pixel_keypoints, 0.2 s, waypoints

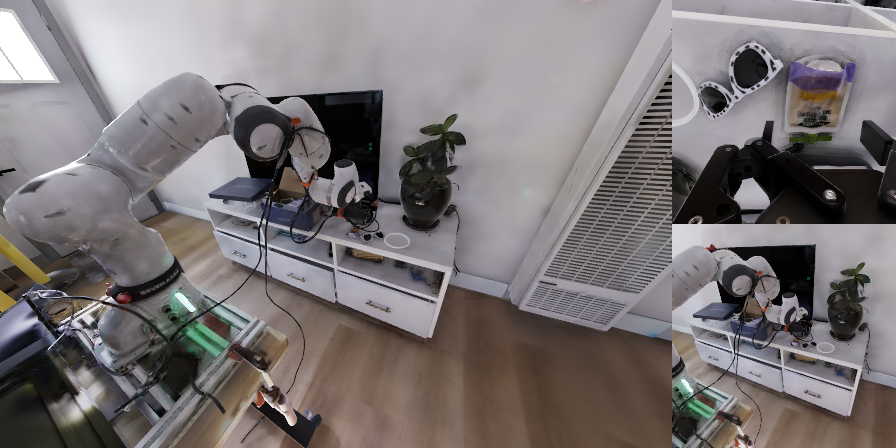R 99 -10 1035, 20 62 76, -92 -15 36, 80. Camera 1121, -7 -84 -54

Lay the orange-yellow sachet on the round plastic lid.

R516471501529497503510493502
